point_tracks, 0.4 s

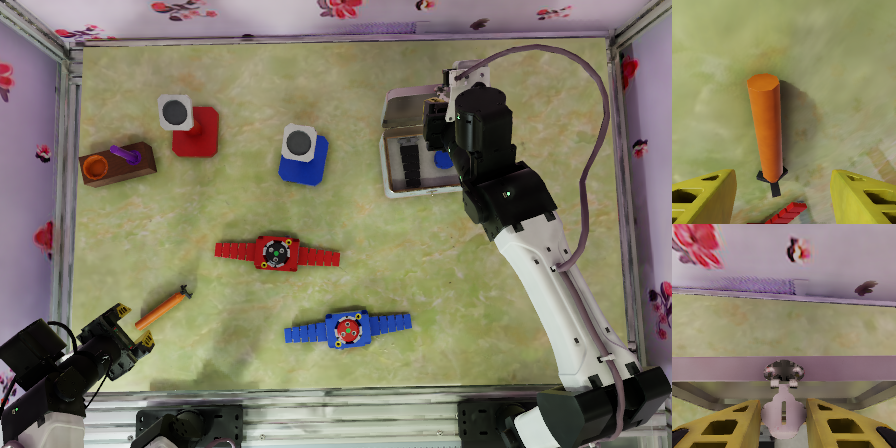R 174 -195 684, -9 -70 71, 99 -11 1, 20. L -370 184 785, 10 -27 96, -57 -80 -17, 46. Camera 862, 0 -9 -100
0: (467.1, 144.6, 0.598)
1: (431.8, 103.9, 0.684)
2: (456.6, 101.1, 0.684)
10: (92.9, 361.6, 0.671)
11: (123.6, 310.0, 0.780)
12: (146.7, 337.2, 0.791)

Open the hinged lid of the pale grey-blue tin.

0: (466.8, 145.4, 0.602)
1: (432.3, 106.1, 0.689)
2: (456.5, 103.4, 0.689)
10: (93.0, 361.6, 0.671)
11: (123.8, 310.2, 0.780)
12: (146.8, 337.1, 0.791)
